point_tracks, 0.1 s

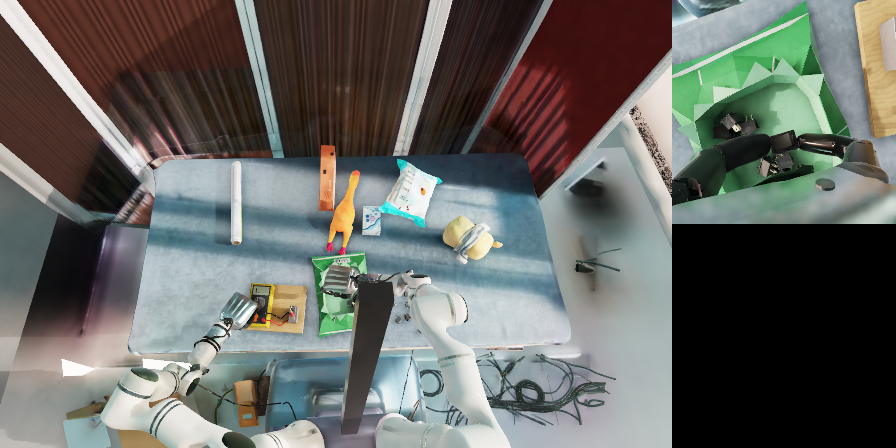R 3 222 1255, -4 61 79, -96 -24 14, 20, tips 5 97 111, -8 118 141, -16 79 91, -33 80 78, -49 78 65. L -263 298 1269, 29 44 85, 34 -88 35, 0, tips -14 100 106, 5 105 142, 11 79 90, 26 80 78, 42 87 67. Camera 1303, -1 -45 -89
0: (338.8, 275.1, 1.160)
1: (343.2, 296.2, 1.252)
2: (331.0, 292.8, 1.258)
3: (0.005, 0.097, 0.111)
4: (-0.008, 0.118, 0.141)
5: (-0.016, 0.079, 0.091)
6: (-0.033, 0.080, 0.078)
7: (-0.049, 0.078, 0.065)
10: (234.8, 307.3, 1.167)
11: (255.0, 314.3, 1.272)
12: (252.4, 320.3, 1.265)
13: (-0.014, 0.100, 0.106)
14: (0.005, 0.105, 0.142)
15: (0.011, 0.079, 0.090)
16: (0.026, 0.080, 0.078)
17: (0.042, 0.087, 0.067)

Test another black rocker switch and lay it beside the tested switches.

0: (340.3, 271.3, 1.168)
1: (333.9, 297.4, 1.244)
2: (328.2, 294.4, 1.248)
14: (0.005, 0.104, 0.142)
